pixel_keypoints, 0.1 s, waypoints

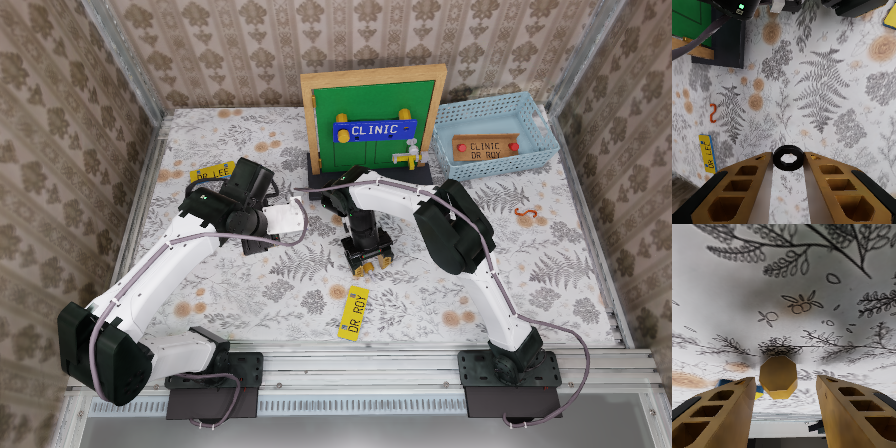R 83 103 1007, 18 76 63, 94 -32 12, 44. L -134 14 890, 21 13 97, 22 96 -18, 23. Camera 950, -3 -49 -87

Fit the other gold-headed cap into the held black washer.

R526508506521571508543558509 L412499500437517502435503498
